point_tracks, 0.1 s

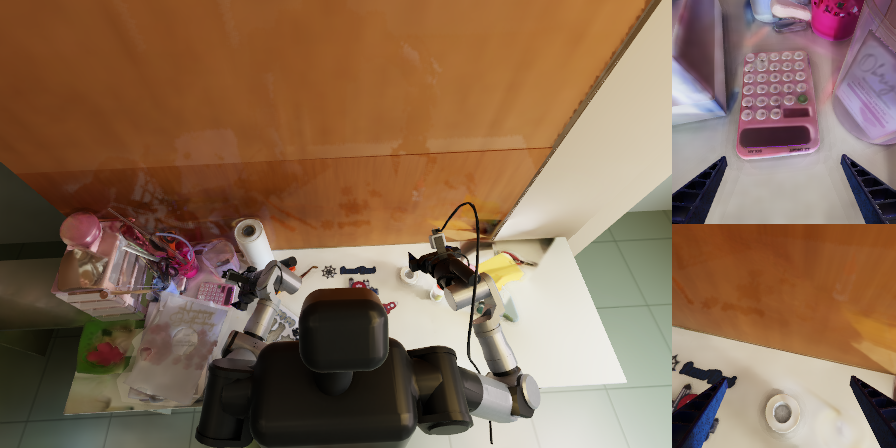R 294 84 1237, -24 -38 89, 95 -27 14, 103. L -375 251 1386, -75 26 61, 12 -85 51, 98. Camera 1353, -2 -52 -85
0: (442.2, 266.7, 1.130)
1: (407.2, 254.5, 1.229)
2: (441.3, 244.0, 1.246)
10: (255.1, 286.2, 1.313)
11: (239.4, 276.8, 1.416)
12: (231.2, 306.7, 1.356)

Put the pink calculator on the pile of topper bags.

10: (251.7, 288.2, 1.325)
11: (236.4, 278.7, 1.429)
12: (228.1, 308.6, 1.367)
